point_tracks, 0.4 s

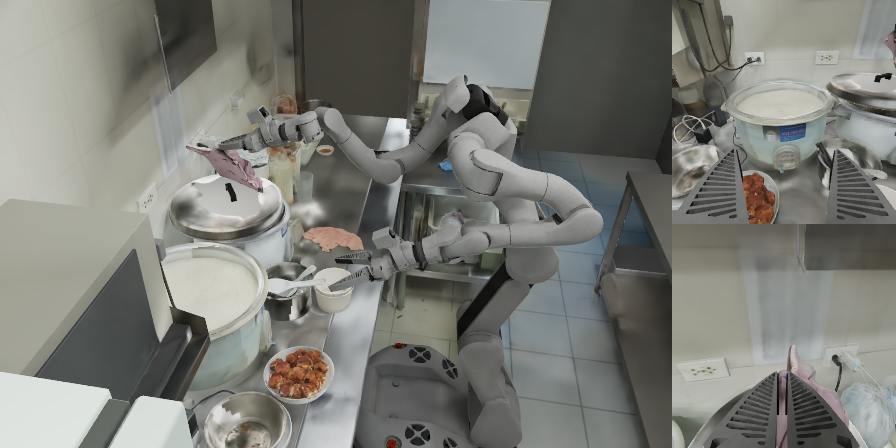R -374 -263 1973, -87 11 48, 36 -52 77, 10. L -1 142 1685, -91 26 32, 13 -54 83, 119. Camera 1402, 0 -83 -56
0: (252.9, 138.8, 1.915)
1: (221.7, 147.1, 1.961)
2: (226.2, 143.3, 1.984)
10: (375.0, 263.7, 1.647)
11: (338.8, 259.5, 1.743)
12: (332.3, 289.1, 1.627)

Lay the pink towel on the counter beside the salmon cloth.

0: (274.1, 119.1, 1.926)
1: (240.5, 124.4, 1.961)
2: (244.3, 120.9, 1.984)
